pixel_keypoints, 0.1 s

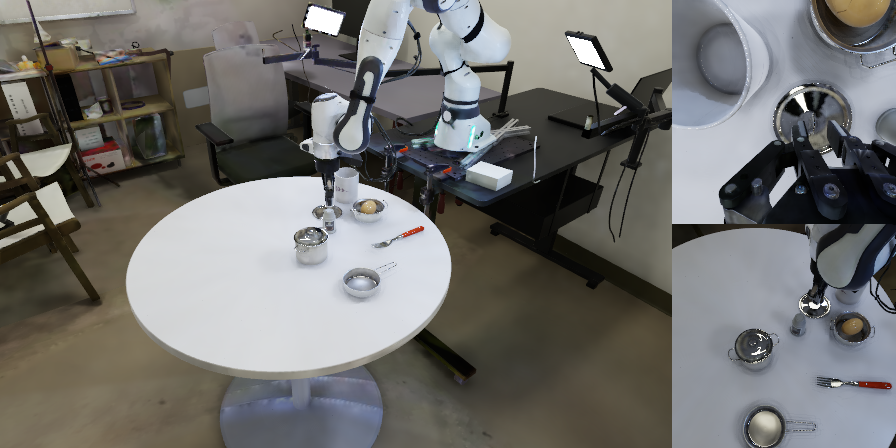R -24 -74 1520, 2 84 55, 11 54 -83, 28. Camera 799, 0 -84 -54

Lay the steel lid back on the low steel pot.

R490426508490469510492482505
